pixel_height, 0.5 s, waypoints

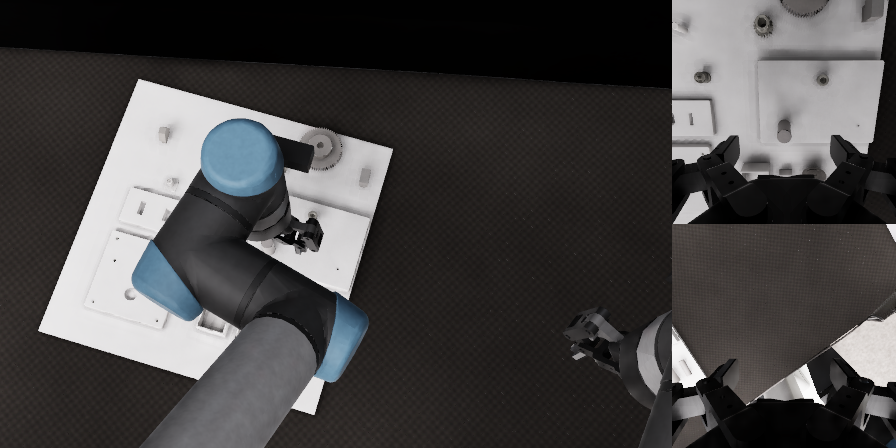R 270 801 80, 1 100 -1, 75 -1 -66, 85. L -89 1028 287, 0 100 0, 96 0 -28, 85. Camera 1111, 0 96 28, 100 0 0

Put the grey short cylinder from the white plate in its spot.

R622382310 L268244045500500500500
